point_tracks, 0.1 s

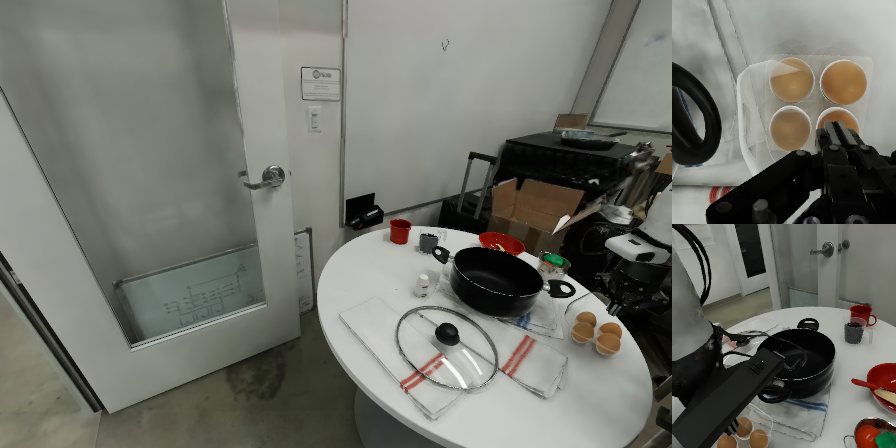R 690 215 671, -2 88 48, 70 35 -62, 0. Camera 602, 2 -88 -47
0: (641.0, 272.3, 0.614)
1: (608.4, 308.4, 0.678)
2: (619.4, 312.9, 0.665)

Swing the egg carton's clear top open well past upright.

0: (640.3, 267.0, 0.613)
1: (608.5, 304.1, 0.675)
2: (619.4, 308.5, 0.663)
